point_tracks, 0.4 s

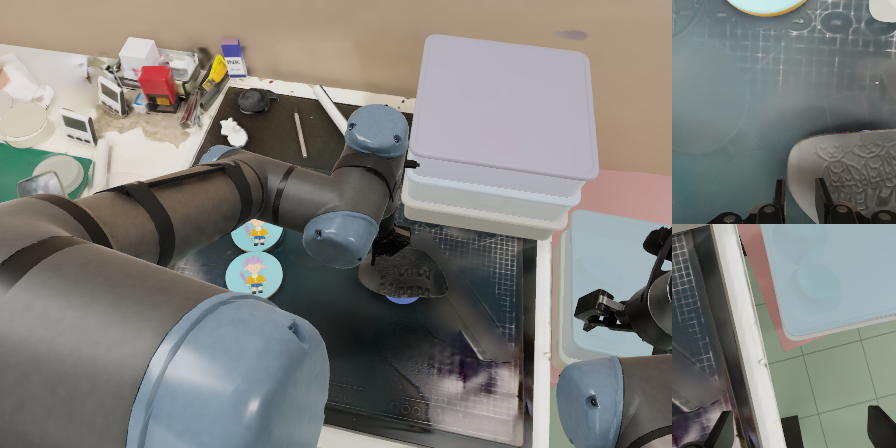R 387 153 743, 7 39 92, 91 35 -21, 88. L 49 54 910, 0 54 84, 99 10 -6, 24. Camera 875, 0 -53 -85
0: (662.6, 316.3, 0.633)
1: (580.3, 321.7, 0.755)
2: (661.4, 352.5, 0.732)
10: (369.1, 217.2, 0.809)
11: (378.4, 258.0, 0.909)
12: (352.3, 255.2, 0.911)

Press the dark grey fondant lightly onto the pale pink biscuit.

0: (662.5, 316.1, 0.633)
1: (580.3, 321.5, 0.755)
2: (661.4, 352.3, 0.731)
10: (390.0, 217.7, 0.800)
11: (389.9, 258.1, 0.900)
12: (377.8, 256.8, 0.902)
